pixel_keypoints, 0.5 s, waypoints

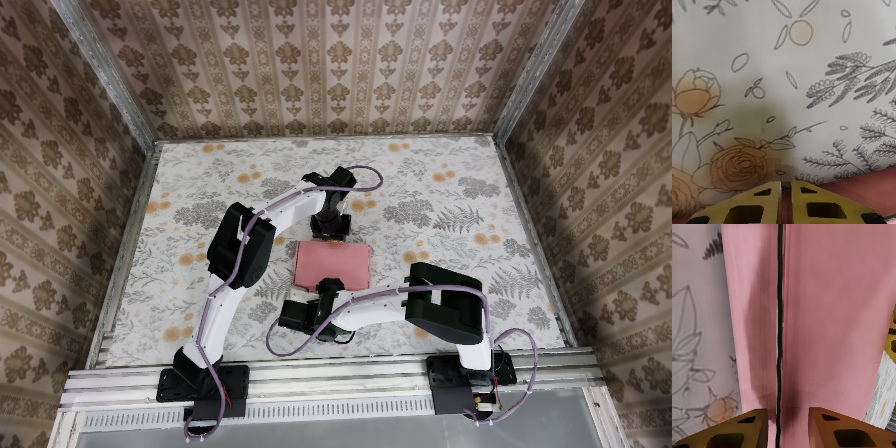R -10 162 953, 6 -29 95, 3 -95 -30, 15. L 4 43 1038, 20 51 84, 97 2 -24, 0. Camera 935, 1 -52 -86

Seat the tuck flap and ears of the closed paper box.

R493630500496604501496581498 L493489492506522494499522494
